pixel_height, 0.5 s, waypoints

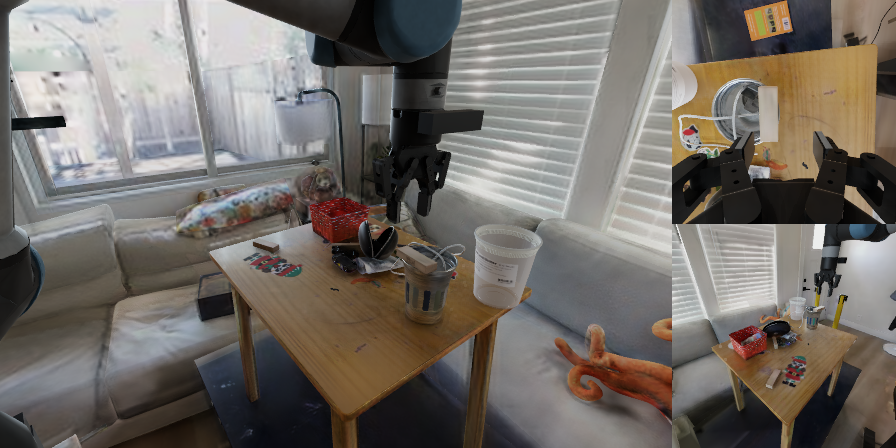R 115 196 517, -1 100 0, -87 -1 -50, 52. Camera 421, -1 39 92, 100 2 0

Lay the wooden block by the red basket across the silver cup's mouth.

R410205234500500499533
